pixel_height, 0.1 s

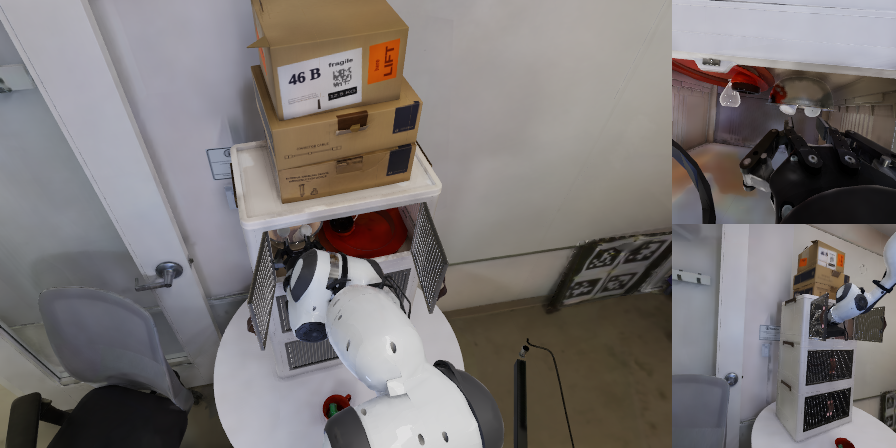R -104 844 729, -16 28 95, -97 11 -20, 45. Camera 1492, 0 73 68, 100 0 0

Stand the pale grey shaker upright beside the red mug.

R298234663506497498499
